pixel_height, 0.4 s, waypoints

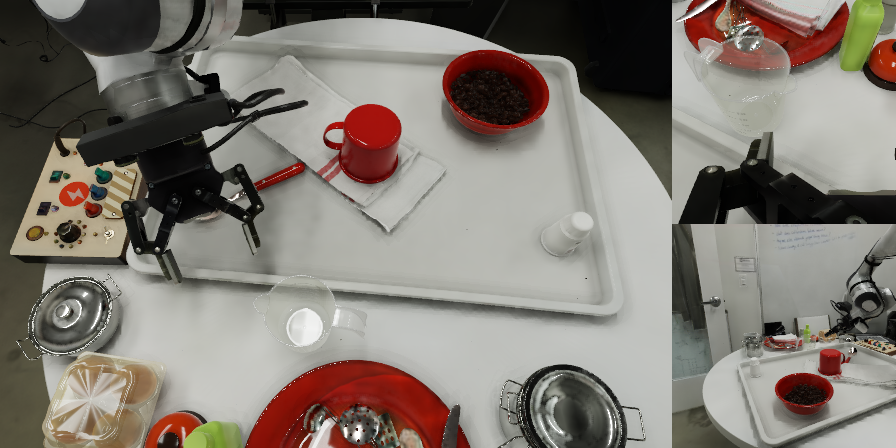R -137 466 181, 31 60 -74, -93 2 -38, 84. Camera 557, 0 89 45, 100 0 0

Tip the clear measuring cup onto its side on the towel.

R286262090501503503501
